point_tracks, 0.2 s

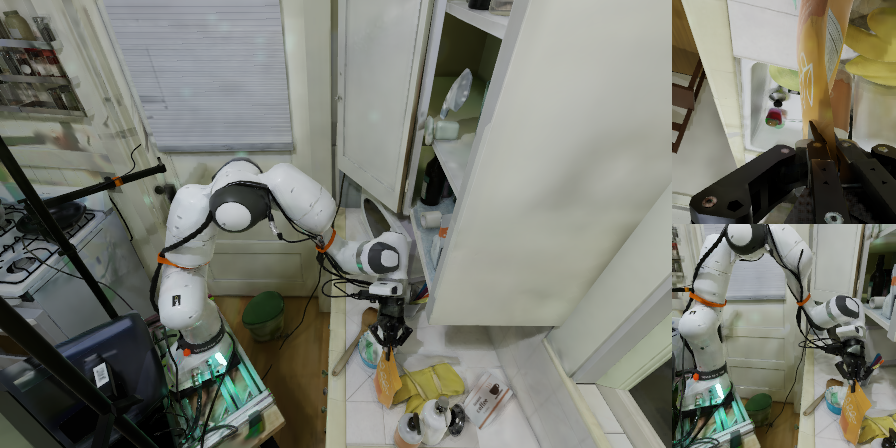R 149 371 902, -7 99 -15, 98 9 19, 3. Camera 1025, 0 -77 -63
0: (391.0, 312.4, 0.919)
1: (385.2, 356.3, 0.899)
2: (393.1, 356.5, 0.904)

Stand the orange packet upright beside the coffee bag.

0: (393.2, 295.2, 0.869)
1: (387.4, 341.3, 0.849)
2: (394.5, 341.5, 0.853)
